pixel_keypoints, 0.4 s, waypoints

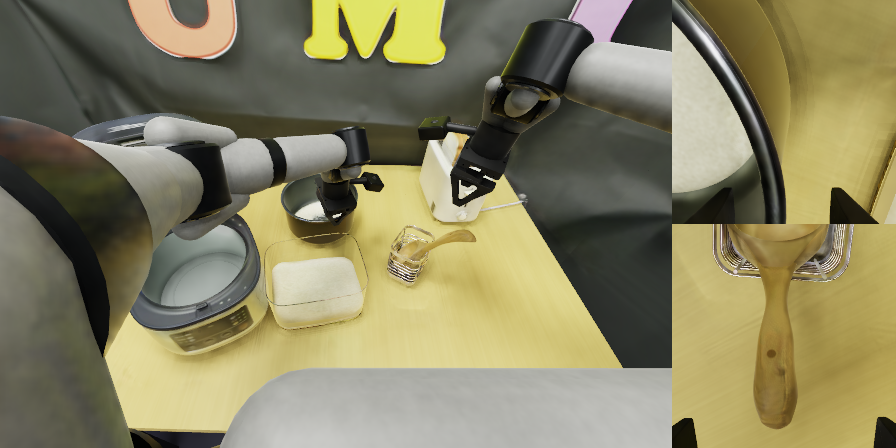R 226 -59 533, -10 64 76, 50 -64 59, 57. L -5 -17 720, -4 61 79, 34 75 -56, 31. Base. Camera 623, 0 -69 -72

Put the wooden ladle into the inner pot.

R660363500619472496630433503 L501413460504485464495458470 B500500500
